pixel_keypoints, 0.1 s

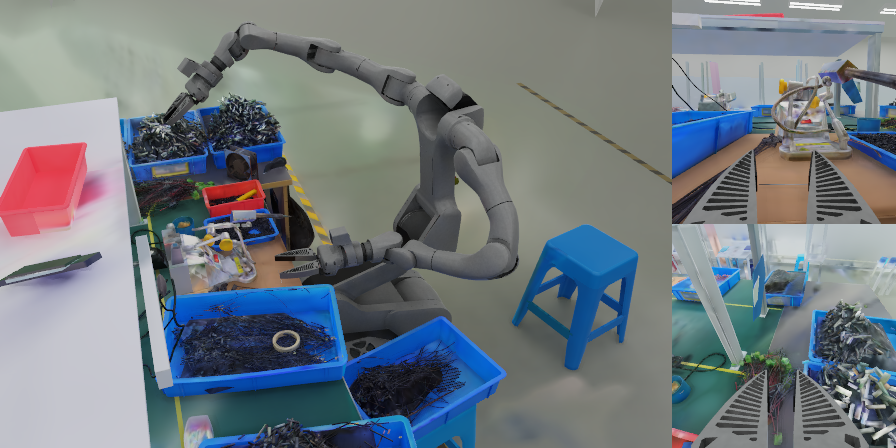R -573 -361 2032, -67 74 4, -50 -49 71, 34. L -157 123 1725, -97 16 -20, -26 -55 80, 72. Camera 1111, 0 -83 -56

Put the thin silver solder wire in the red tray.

R358305500337347502332341498 L486554503444550505450581501
